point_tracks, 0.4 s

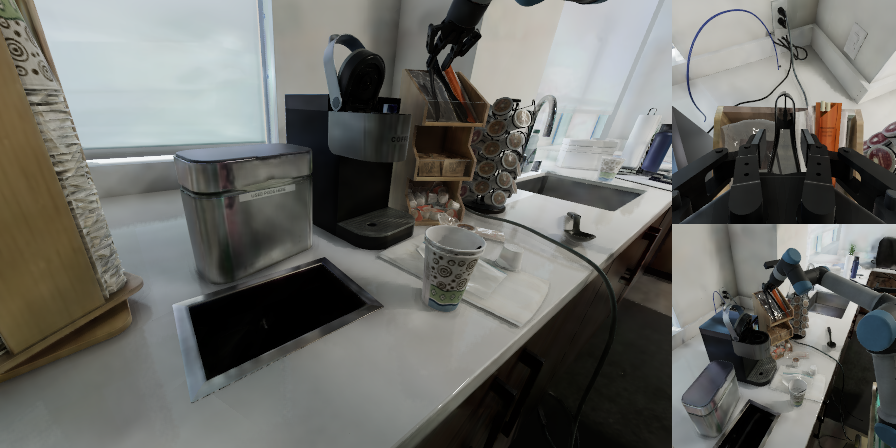R 273 -429 714, -16 40 90, 98 -4 19, 35. Camera 305, 3 -91 -40
0: (465.7, 12.0, 0.605)
1: (429.5, 61.6, 0.709)
2: (448.3, 63.1, 0.719)

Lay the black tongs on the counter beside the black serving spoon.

0: (464.4, 14.9, 0.612)
1: (428.7, 63.4, 0.715)
2: (447.3, 64.9, 0.725)
